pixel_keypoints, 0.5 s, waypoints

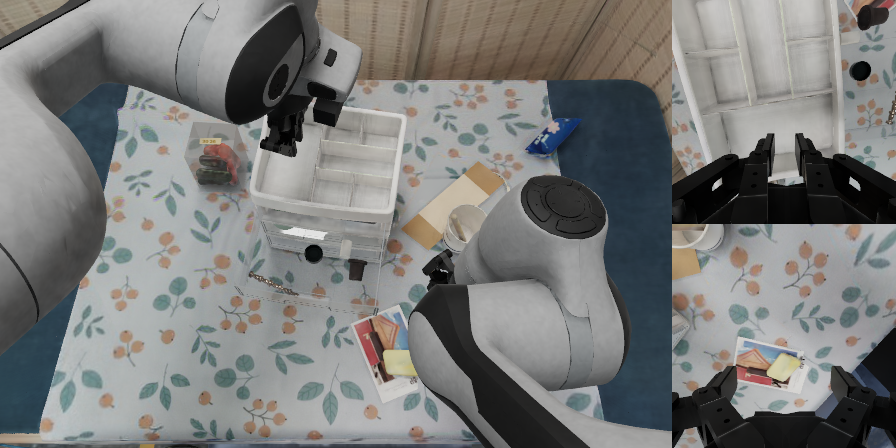R 168 131 698, -6 45 89, 57 75 -34, 83. L -63 -120 690, -1 38 93, -30 88 -36, 20. Camera 858, -1 -39 -92

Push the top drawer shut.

R594652479562650483623707485 L447306581452399567460363568
